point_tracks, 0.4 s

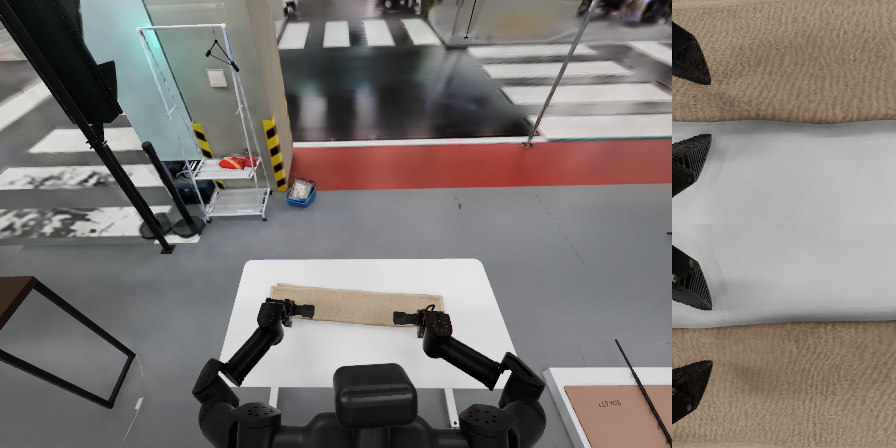R 352 429 1307, 7 38 92, 8 -92 38, 49. L -196 402 1359, 6 39 92, -9 92 -39, 48. Camera 1281, -3 -68 -73
0: (424.3, 322.6, 1.197)
1: (419.0, 333.7, 1.294)
2: (418.7, 316.7, 1.320)
10: (285.9, 311.5, 1.248)
11: (290.5, 323.1, 1.345)
12: (292.7, 307.1, 1.372)

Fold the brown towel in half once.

0: (424.2, 322.6, 1.200)
1: (418.8, 333.5, 1.297)
2: (418.6, 316.8, 1.323)
10: (286.2, 311.8, 1.252)
11: (290.8, 323.3, 1.349)
12: (293.0, 307.6, 1.375)
